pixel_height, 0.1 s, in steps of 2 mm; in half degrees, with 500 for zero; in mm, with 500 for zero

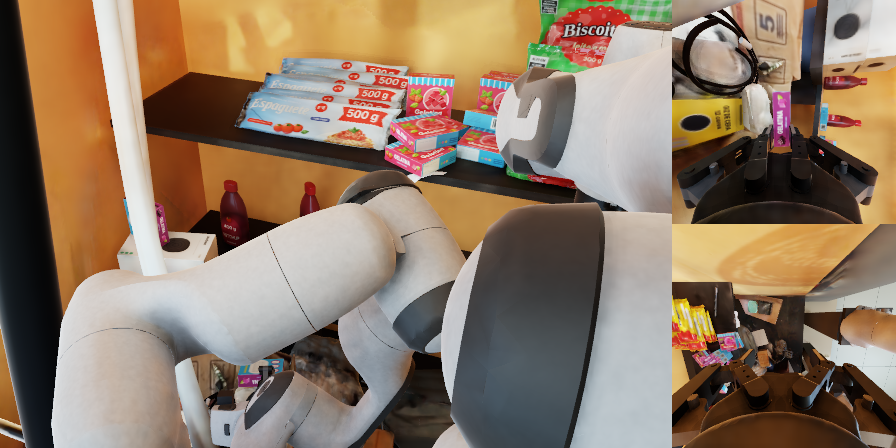R 308 493 590, 0 100 0, -35 0 -94, 85. L -132 931 846, -4 41 91, -1 -91 41, 24. Camera 1264, 0 55 84, 100 0 0

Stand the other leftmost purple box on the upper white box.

L269386167511500501500
